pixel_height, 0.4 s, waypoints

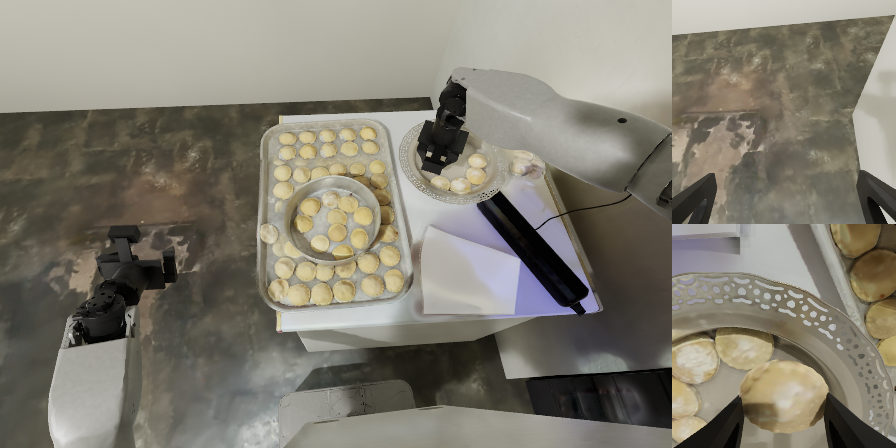R 254 663 517, 4 100 -2, -92 4 40, 48. L -393 669 270, -15 60 79, 99 13 9, 89. Base. Head -6 63. Camera 814, 1 89 45, 100 -1 0

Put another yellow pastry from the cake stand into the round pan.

R380175149493516505498 L150253145500500500500 B500500500
